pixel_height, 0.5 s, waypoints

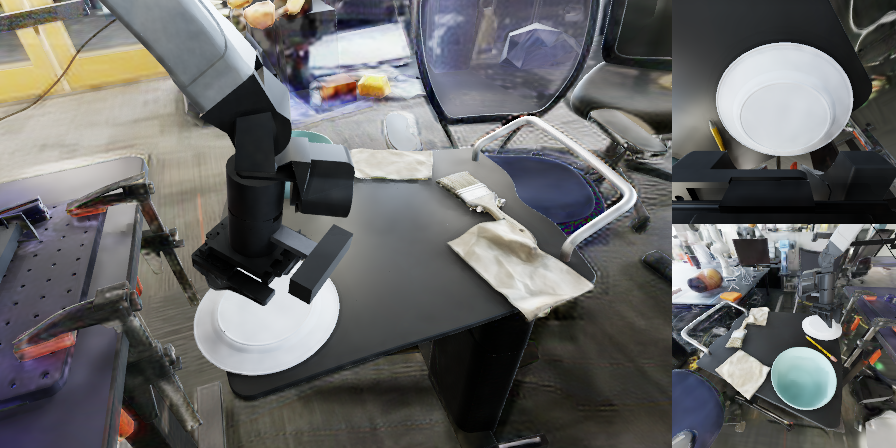R -172 368 379, -23 97 12, -46 0 -89, 50. Camera 422, -5 62 78, 100 7 0

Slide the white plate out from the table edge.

R221272045500500503499
